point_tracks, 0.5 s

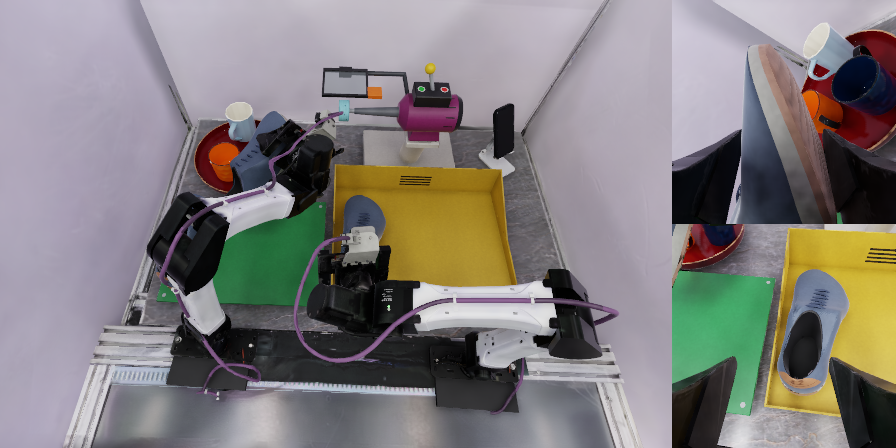R 25 70 759, -11 -66 74, 99 -7 9, 83. L -153 -196 875, -47 -71 52, 53 24 81, 70. Camera 903, 2 -50 -86
0: (356.5, 304.3, 0.669)
1: (323.5, 259.1, 0.754)
2: (371.8, 255.5, 0.763)
10: (293.3, 174.6, 0.812)
11: (285.0, 150.6, 0.911)
12: (259.8, 134.7, 0.838)

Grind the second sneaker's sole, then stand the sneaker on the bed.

0: (359.8, 295.0, 0.670)
1: (335.6, 252.9, 0.770)
2: (384.0, 254.8, 0.766)
10: (287.5, 191.1, 0.841)
11: (263.2, 176.9, 0.928)
12: (254.7, 163.0, 0.887)
